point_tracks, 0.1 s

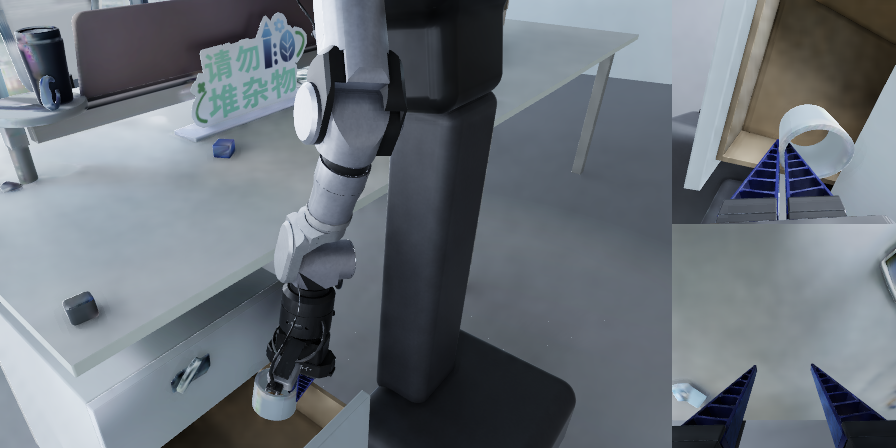R 41 -389 1396, 0 86 52, 61 -41 68, 71. L -74 312 944, -15 92 36, -94 -25 24, 8. Camera 754, 0 -86 -51
0: (351.8, 32.8, 1.334)
1: (340.9, 83.4, 1.365)
2: (360.8, 75.8, 1.427)
10: (303.7, 340.4, 0.901)
11: (288.1, 393.4, 0.947)
12: (302.1, 398.5, 0.940)

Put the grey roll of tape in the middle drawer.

0: (351.8, 32.8, 1.334)
1: (340.9, 83.4, 1.365)
2: (360.9, 75.8, 1.427)
10: (303.9, 343.4, 0.906)
11: (290.3, 396.6, 0.951)
12: (300.3, 400.2, 0.946)
